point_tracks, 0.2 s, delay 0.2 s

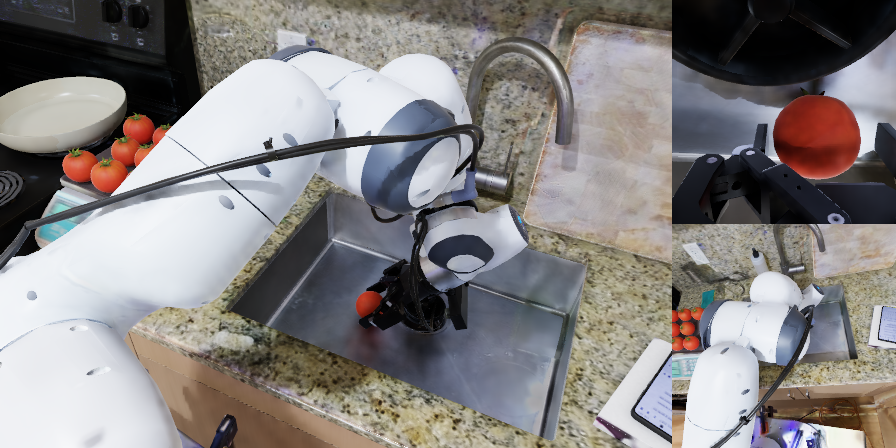R 61 164 1064, -68 47 56, -21 61 -77, 78. Camera 825, 0 -77 -63
0: (413.6, 282.9, 0.997)
1: (371.1, 290.3, 1.102)
2: (362.6, 326.8, 1.027)

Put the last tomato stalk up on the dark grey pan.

0: (415.2, 282.8, 1.003)
1: (372.4, 289.3, 1.108)
2: (363.7, 325.4, 1.033)
